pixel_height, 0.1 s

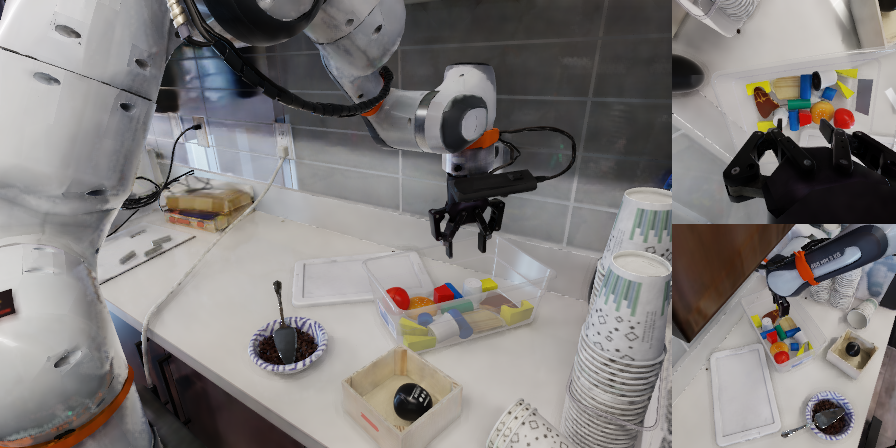R 226 400 720, 5 100 -1, -99 5 -14, 61. Camera 556, -3 41 91, 100 7 0

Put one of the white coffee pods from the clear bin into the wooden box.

R476243149501485506501
